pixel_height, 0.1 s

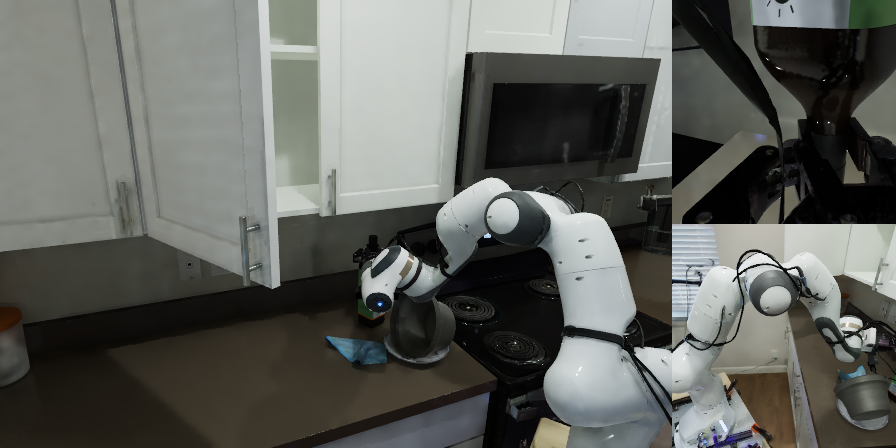R 124 510 1350, 3 -7 100, -100 0 3, 30. Camera 794, 0 30 95, 100 0 0

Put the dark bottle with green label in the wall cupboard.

R375240316503500500470
